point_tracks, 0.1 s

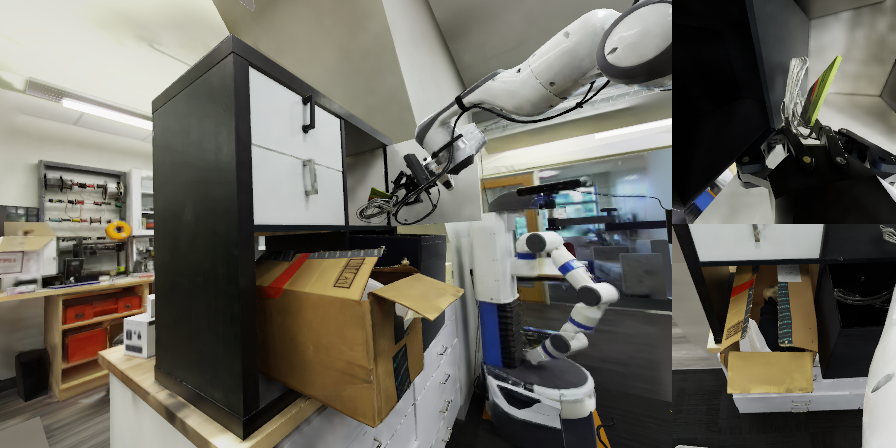R 217 -89 969, -60 51 62, -35 -86 38, 43. Camera 356, -5 -100 6
0: (419.4, 180.3, 0.895)
1: (397.6, 207.1, 0.957)
2: (390.3, 193.2, 0.981)

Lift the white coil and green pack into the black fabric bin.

0: (414.3, 185.1, 0.918)
1: (391.1, 206.1, 0.991)
2: (388.3, 200.1, 1.000)
